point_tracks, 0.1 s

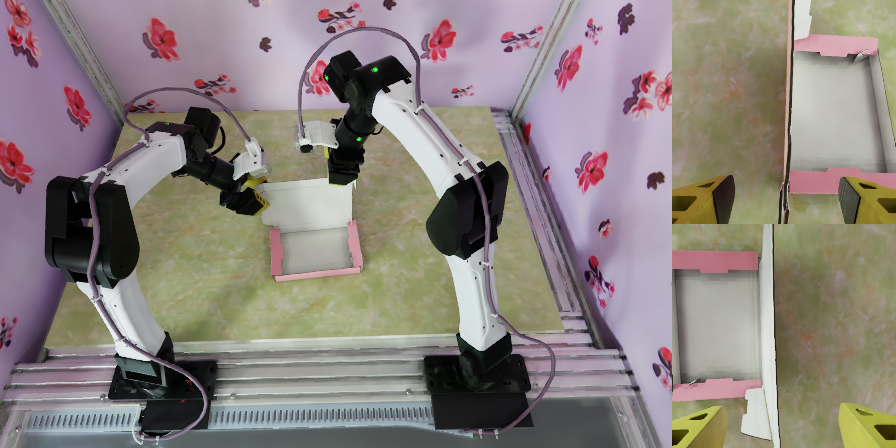R -11 -118 825, -37 45 81, -12 -89 44, 55. L -154 -62 877, 71 35 61, 12 80 -59, 55. Camera 848, -1 -54 -84
0: (354.9, 128.9, 0.728)
1: (332.9, 182.0, 0.809)
2: (328.8, 151.6, 0.841)
10: (215.6, 171.9, 0.804)
11: (265.3, 208.6, 0.855)
12: (264.8, 182.7, 0.899)

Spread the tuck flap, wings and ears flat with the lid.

0: (354.4, 131.2, 0.738)
1: (333.1, 184.8, 0.816)
2: (329.0, 155.1, 0.851)
10: (215.7, 171.7, 0.805)
11: (265.3, 205.9, 0.860)
12: (264.9, 184.8, 0.896)
